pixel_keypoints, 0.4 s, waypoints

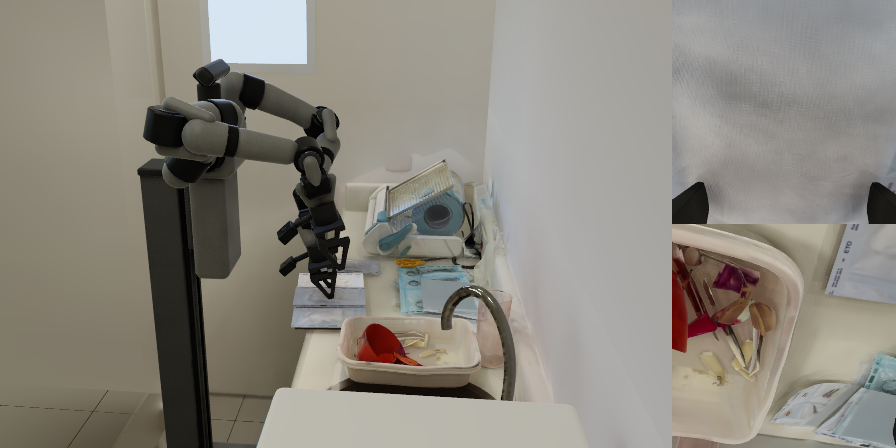R 2 73 1568, 26 89 38, -16 -35 92, 89. L -15 168 1834, 26 91 33, 1 -34 94, 61. Camera 829, 0 -94 -34

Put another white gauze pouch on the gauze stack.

R487476500505563502497536498 L481524497493578495493596499
